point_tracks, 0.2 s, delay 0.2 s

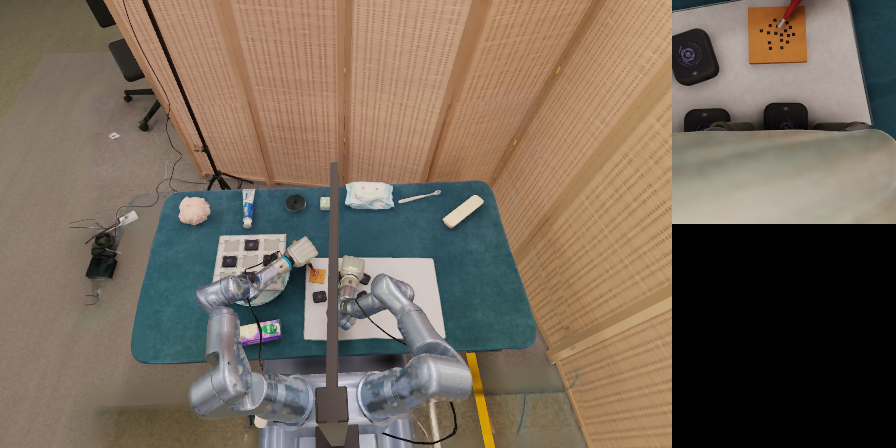R 26 193 1379, -46 41 79, 16 -83 53, 53, tips -21 89 125, -35 131 145, -32 80 87, -47 77 77, -62 78 66. L -112 128 1389, 2 36 93, 81 -55 20, 12, tips -2 96 111, 17 114 139, 24 77 98, 36 78 78, 52 78 69. Camera 1287, -1 -53 -85
0: (359.5, 266.0, 1.284)
1: (341.5, 285.8, 1.360)
2: (344.5, 267.8, 1.398)
3: (-0.021, 0.089, 0.125)
4: (-0.035, 0.131, 0.145)
5: (-0.032, 0.080, 0.087)
6: (-0.047, 0.077, 0.077)
7: (-0.062, 0.078, 0.066)
10: (302.3, 248.9, 1.277)
11: (309.2, 256.2, 1.392)
12: (301.9, 261.1, 1.386)
13: (-0.002, 0.096, 0.111)
14: (0.017, 0.114, 0.139)
15: (0.024, 0.077, 0.098)
16: (0.036, 0.078, 0.078)
17: (0.052, 0.078, 0.069)

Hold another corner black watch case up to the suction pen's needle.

0: (369.3, 265.4, 1.259)
1: (348.9, 283.9, 1.337)
2: (355.4, 264.4, 1.378)
3: (-0.021, 0.090, 0.125)
4: (-0.035, 0.130, 0.145)
10: (302.3, 248.9, 1.277)
11: (307.8, 257.1, 1.391)
12: (303.3, 260.2, 1.387)
14: (0.017, 0.113, 0.139)
